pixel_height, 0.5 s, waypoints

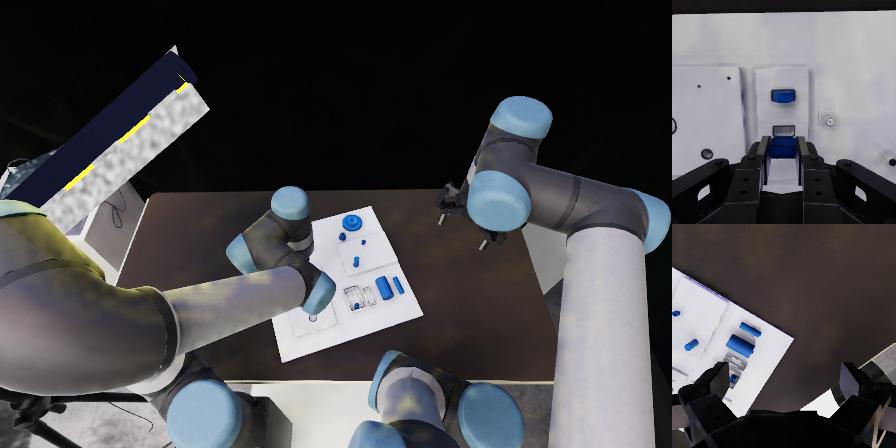R 251 625 414, -3 100 -1, 76 1 -66, 85. L -99 863 458, 0 100 0, -29 0 96, 19. Camera 934, -1 82 57, 100 1 0

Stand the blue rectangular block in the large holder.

R462233309 L325273073500574500481
